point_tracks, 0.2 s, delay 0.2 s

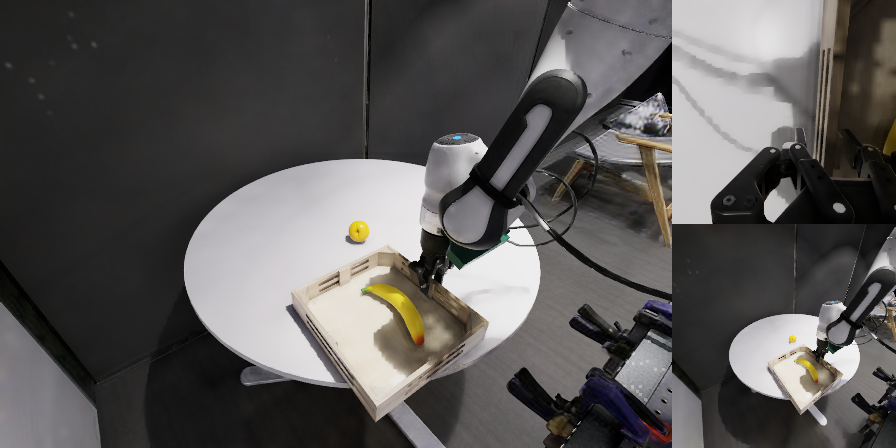R 218 140 751, 4 83 56, -84 33 -43, 37. Camera 588, -4 -82 -57
0: (438.3, 243.5, 0.684)
1: (439.9, 280.0, 0.764)
2: (422.2, 290.3, 0.739)

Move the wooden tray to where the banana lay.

0: (439.8, 242.4, 0.684)
1: (435.2, 281.8, 0.757)
2: (428.9, 285.4, 0.748)
